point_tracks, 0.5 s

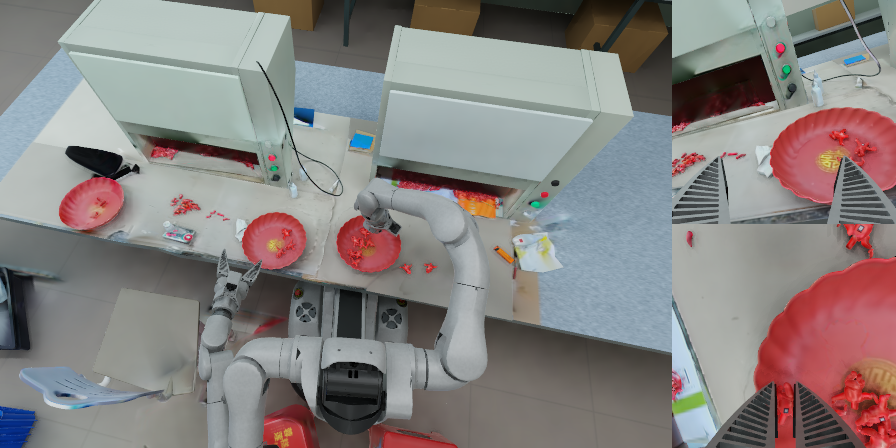R 178 11 1432, 21 19 96, -57 82 -4, 17. L -326 117 1271, 4 -63 78, 94 29 19, 119. Camera 1321, 0 -48 -88
0: (378.3, 220.7, 1.317)
1: (384.1, 222.9, 1.432)
2: (378.7, 230.7, 1.431)
10: (233.4, 283.7, 1.178)
11: (261.8, 263.0, 1.284)
12: (222.5, 252.1, 1.258)

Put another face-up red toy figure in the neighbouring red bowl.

0: (378.6, 218.5, 1.302)
1: (384.1, 221.3, 1.417)
2: (379.0, 228.6, 1.416)
10: (233.4, 283.7, 1.178)
11: (261.8, 263.0, 1.284)
12: (222.6, 252.1, 1.258)
